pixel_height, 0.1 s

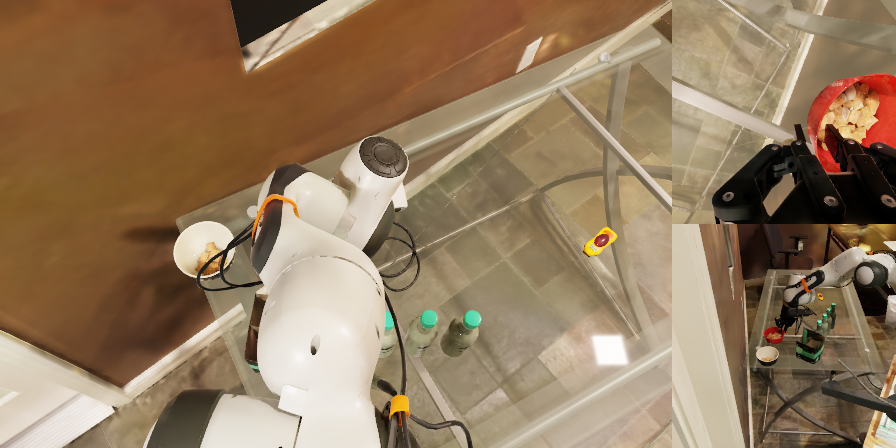R -16 917 450, -22 97 13, -83 -26 49, 28. Camera 958, 0 89 45, 100 1 0

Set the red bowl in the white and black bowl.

R330232041500500500472
